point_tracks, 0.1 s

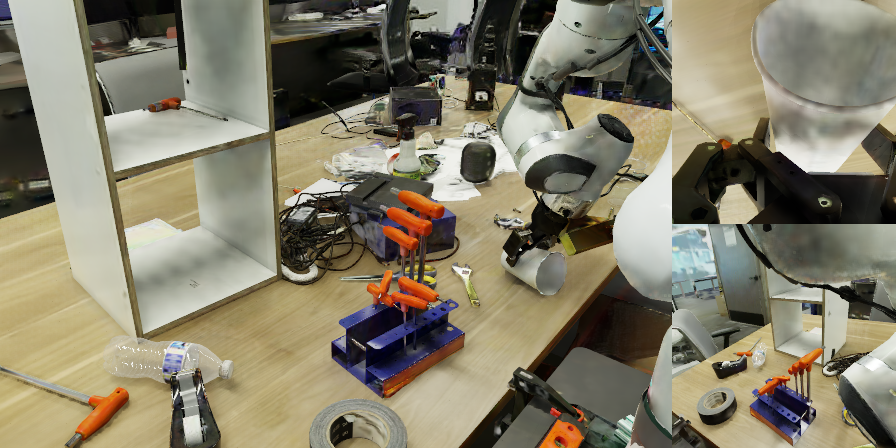R 381 69 1181, -18 66 73, -89 21 -41, 67. Camera 634, 0 -89 -45
0: (551.0, 218.9, 1.093)
1: (540.2, 253.4, 1.199)
2: (507.6, 263.4, 1.163)

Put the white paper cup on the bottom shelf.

0: (548.7, 202.1, 1.080)
1: (537.7, 239.3, 1.185)
2: (504.5, 247.9, 1.149)
